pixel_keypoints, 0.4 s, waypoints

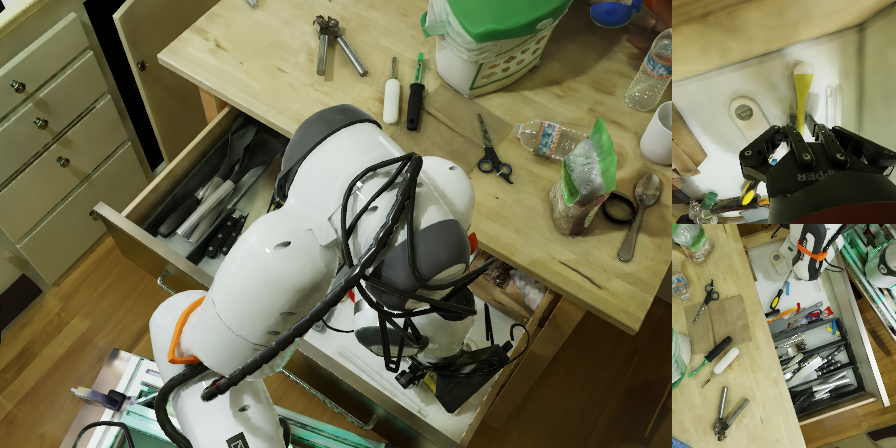R 159 278 1240, -1 51 86, -77 54 -33, 29. Camera 1032, 0 -51 -86

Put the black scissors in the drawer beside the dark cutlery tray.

R613585403613624410592640414
